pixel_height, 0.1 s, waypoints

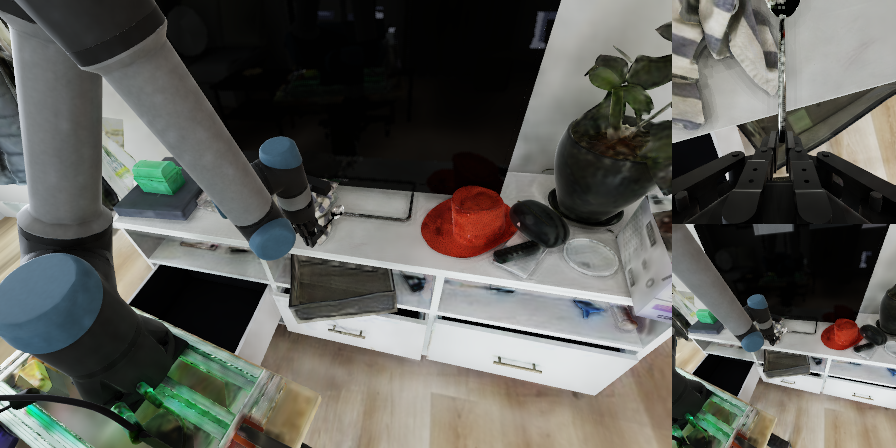R -133 620 578, 4 100 9, 85 1 -52, 7. Camera 692, -7 70 71, 99 10 0

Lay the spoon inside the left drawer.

R299223135498496501493
